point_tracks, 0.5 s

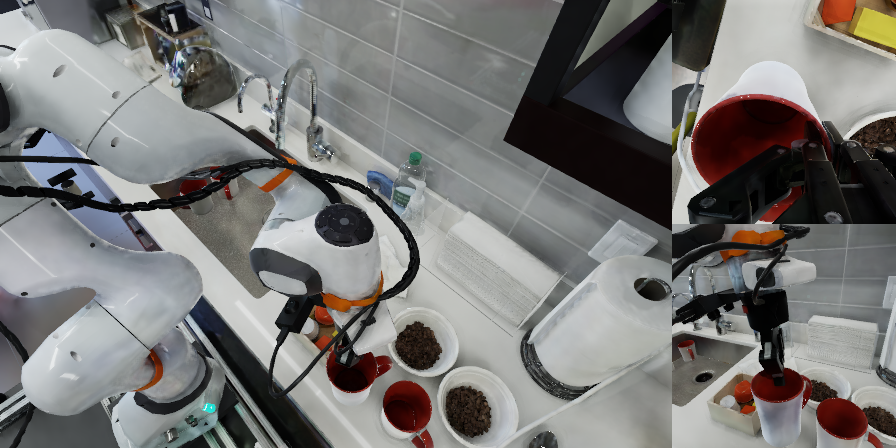R 42 234 712, 8 69 72, 41 -68 60, 8. Camera 1047, 0 -61 -79
0: (356.0, 317.5, 0.625)
1: (356.0, 357.7, 0.703)
2: (361.8, 344.1, 0.721)

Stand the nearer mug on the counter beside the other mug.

0: (356.1, 333.4, 0.664)
1: (355.9, 366.9, 0.746)
2: (359.8, 357.6, 0.758)
